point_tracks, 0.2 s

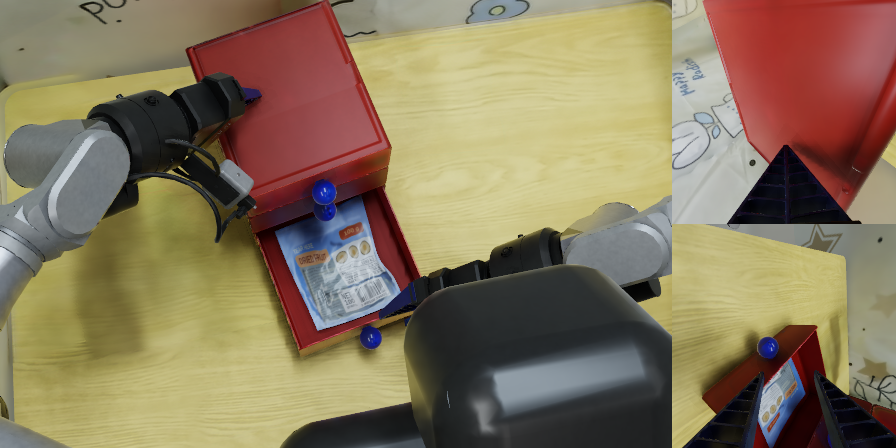R 79 120 1169, -74 40 55, -66 -24 -71, 51. L -97 -153 1114, 61 -28 74, -62 42 67, 0. Camera 1266, 0 -27 -96
0: (476.8, 284.6, 1.103)
1: (415.6, 323.7, 1.194)
2: (381.0, 314.0, 1.143)
10: (182.1, 116.3, 1.025)
11: (250.5, 100.8, 1.120)
12: (259.8, 92.2, 1.107)

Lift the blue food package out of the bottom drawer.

0: (477.6, 278.5, 1.088)
1: (421.8, 319.0, 1.184)
2: (382.7, 304.6, 1.140)
10: (181.6, 120.7, 1.030)
11: (249.3, 106.7, 1.126)
12: (258.7, 98.2, 1.113)
